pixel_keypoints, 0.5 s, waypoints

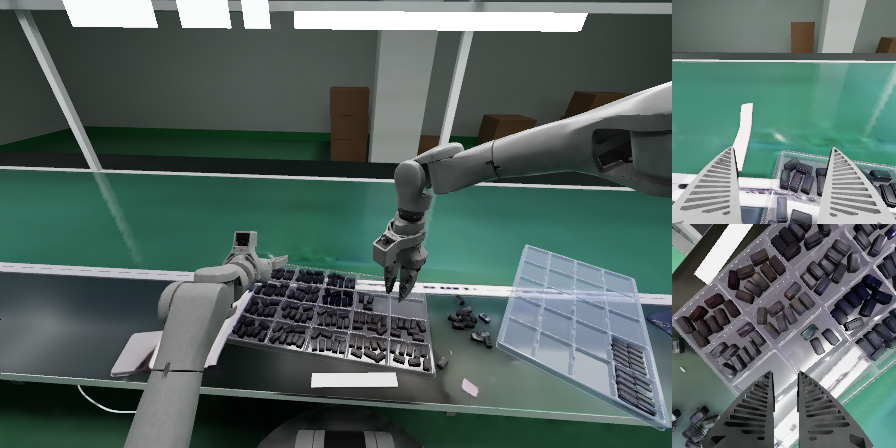R 161 185 730, -2 85 52, -63 -42 66, 32. L -213 102 807, -1 -4 100, 100 2 1, 119. Base. Camera 600, 1 -85 -53

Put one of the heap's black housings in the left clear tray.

R588548512581609511577591514 L417563501452552501406550501 B499500500
